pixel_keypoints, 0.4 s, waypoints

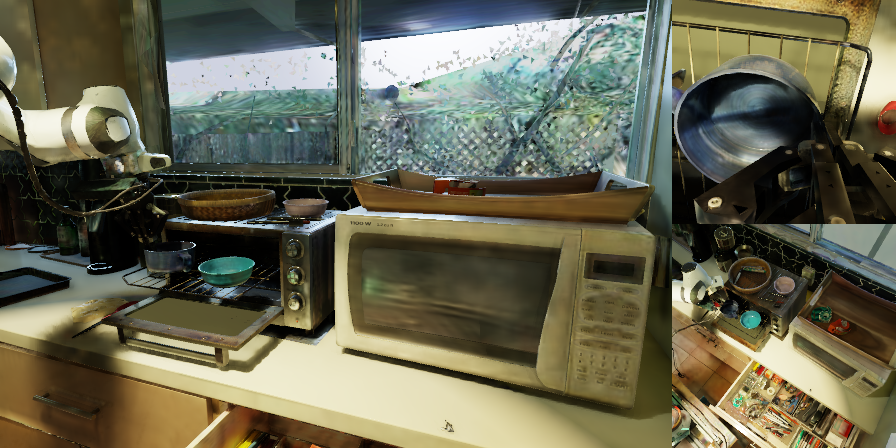R -420 52 938, 13 94 33, -96 3 29, 4. Camera 436, -1 -98 -19

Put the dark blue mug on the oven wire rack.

R306470519323543522317542520
